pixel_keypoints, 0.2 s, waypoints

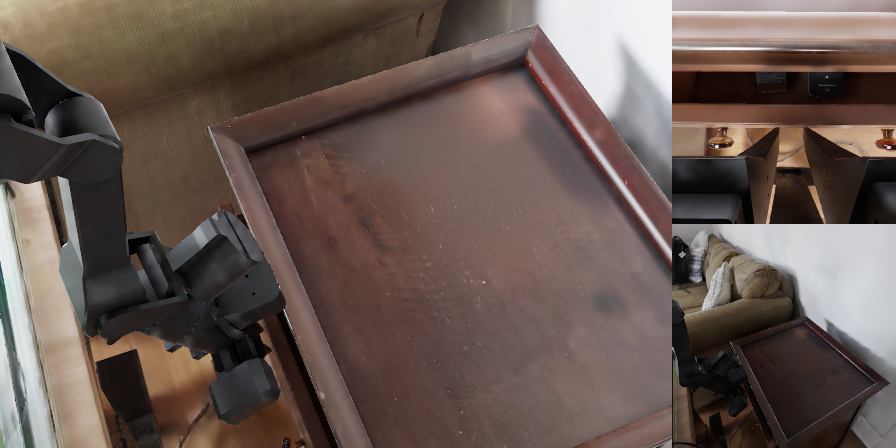R -84 124 889, 45 30 84, 38 79 -48, 22. Camera 1013, 0 -53 -85

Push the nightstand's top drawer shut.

R360641507428646502440690504
